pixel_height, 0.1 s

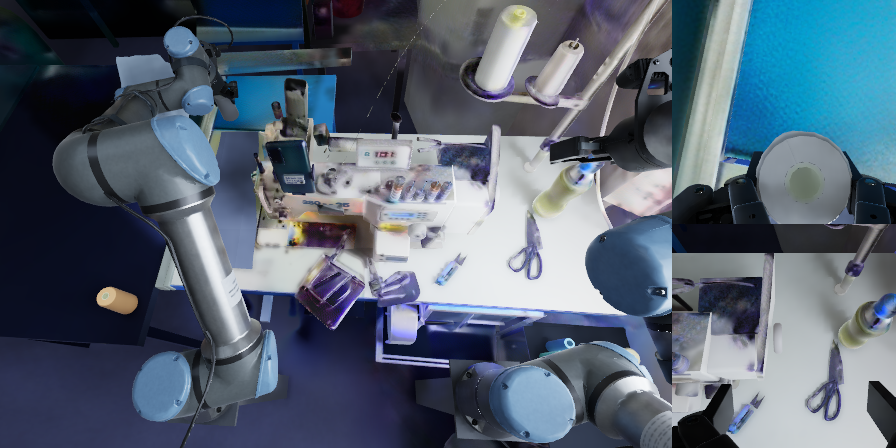R 378 481 338, 4 89 45, 100 -2 -6, 88. L -415 812 846, -4 94 34, 99 0 11, 51. Camera 929, -5 90 43, 100 6 0

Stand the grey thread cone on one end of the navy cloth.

R582158448500500500501 L225103114500500500486
